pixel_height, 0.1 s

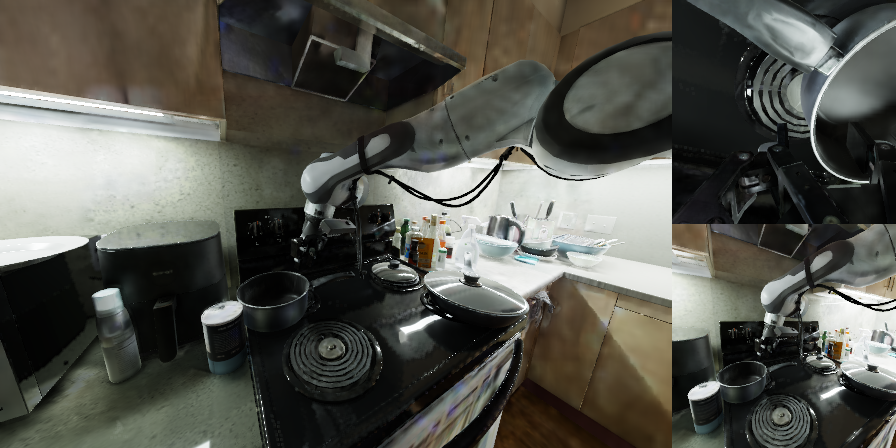R -97 256 590, -26 97 2, -58 -14 -80, 49. Camera 377, 0 20 98, 100 -2 0

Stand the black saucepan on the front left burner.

R300266116498502500499
